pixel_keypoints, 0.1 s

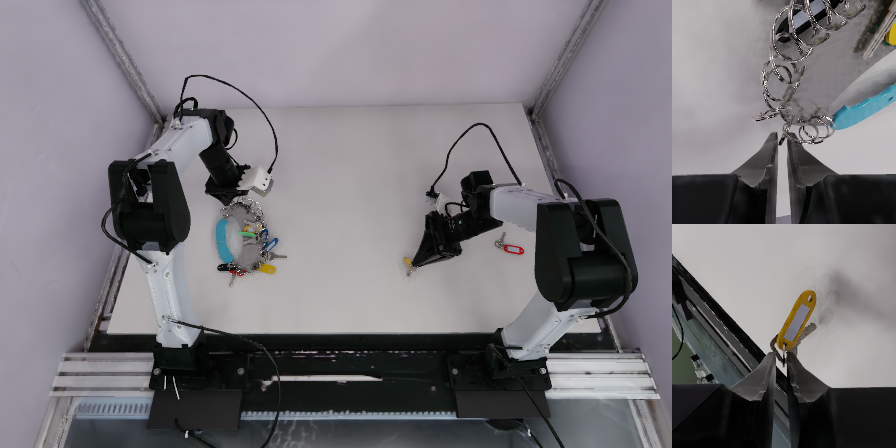R 190 79 856, -72 37 59, 68 22 70, 3. L -271 -61 950, 19 59 79, -18 81 -56, 4. Camera 853, -3 -49 -87

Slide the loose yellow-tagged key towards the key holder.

R636513471584535485589537480 L385412499403466501406460497
